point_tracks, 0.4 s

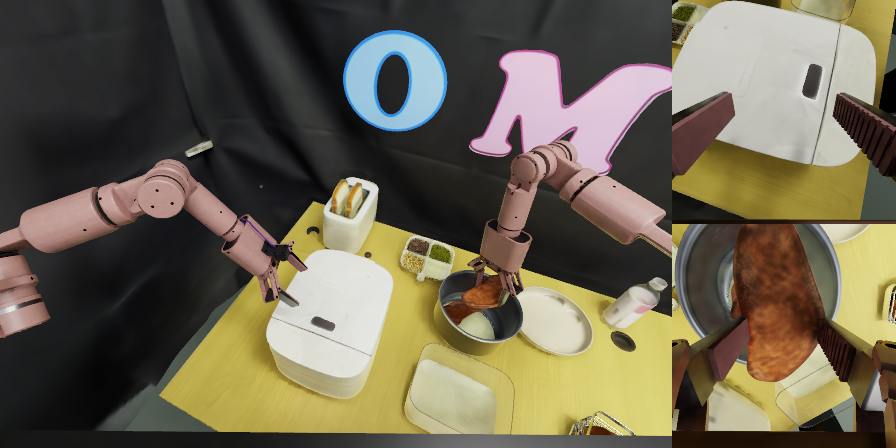R 364 164 760, 8 80 60, 54 47 -70, 59. L -76 134 680, 57 63 53, -13 70 -70, 81. Base. Camera 841, 0 -70 -71
0: (500.6, 255.7, 0.688)
1: (475.1, 282.9, 0.787)
2: (504.0, 303.5, 0.733)
10: (261.6, 254.3, 0.617)
11: (295.4, 308.0, 0.645)
12: (305.1, 268.2, 0.715)
base: (0.000, 0.000, 0.000)

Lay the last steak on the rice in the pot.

0: (497.6, 262.2, 0.703)
1: (479.8, 293.1, 0.789)
2: (493.5, 303.2, 0.762)
10: (261.5, 254.3, 0.617)
11: (295.2, 308.2, 0.645)
12: (305.0, 268.0, 0.716)
